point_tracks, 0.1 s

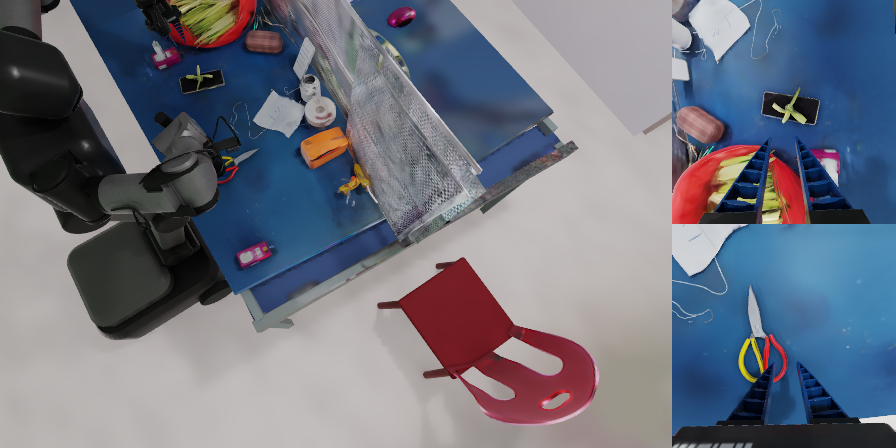R -386 -186 1264, 17 19 97, 45 86 -25, 32. L -559 -650 1300, 26 48 84, -89 46 1, 31. Camera 1320, 0 -28 -96
0: (206.4, 157.6, 1.148)
1: (221.5, 164.1, 1.270)
2: (227.1, 176.3, 1.257)
10: (156.1, 8.5, 1.199)
11: (172.5, 44.7, 1.300)
12: (185.2, 37.9, 1.300)

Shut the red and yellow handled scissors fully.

0: (209.8, 159.0, 1.117)
1: (225.2, 165.4, 1.239)
2: (230.8, 177.8, 1.227)
10: (156.0, 8.5, 1.199)
11: (172.4, 44.7, 1.300)
12: (185.2, 37.9, 1.300)
